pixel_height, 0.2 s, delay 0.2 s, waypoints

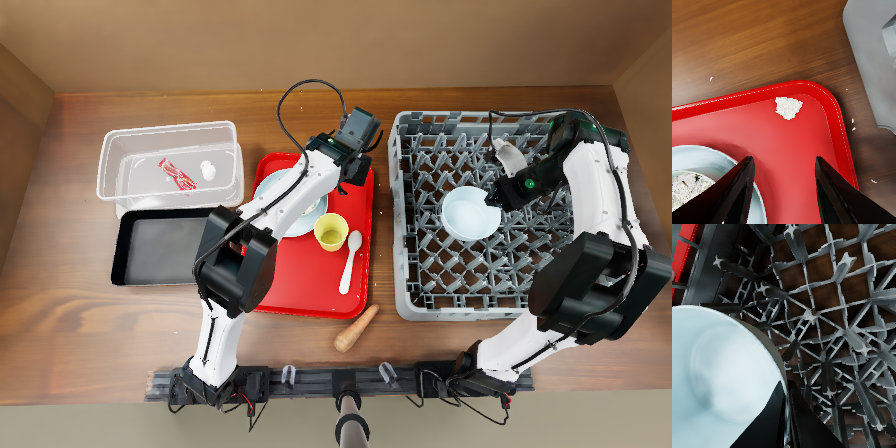R 322 710 322, -33 94 9, 84 25 48, 4. L 23 754 427, 8 89 45, 95 7 -30, 42. Camera 862, 0 94 35, 100 0 0

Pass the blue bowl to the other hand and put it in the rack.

R490203140502496500496 L349169090497493494501
